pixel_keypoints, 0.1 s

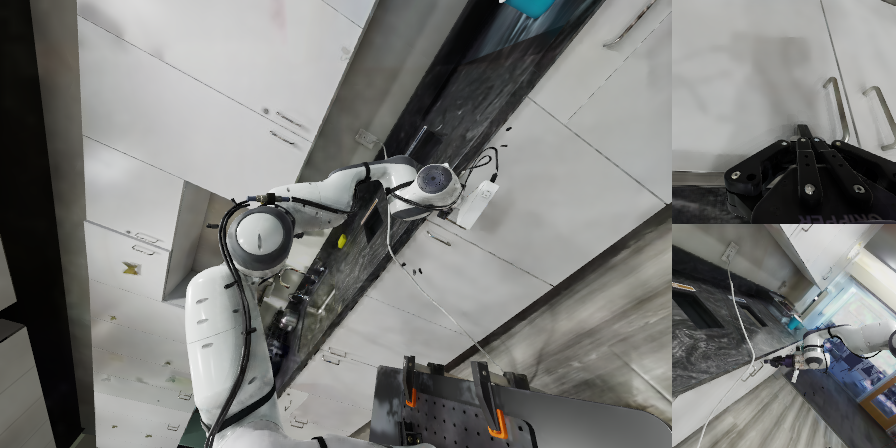R 419 -67 747, 59 10 80, -45 87 23, 0. Camera 406, -89 -42 -21

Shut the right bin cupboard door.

R611460509619469506617473503
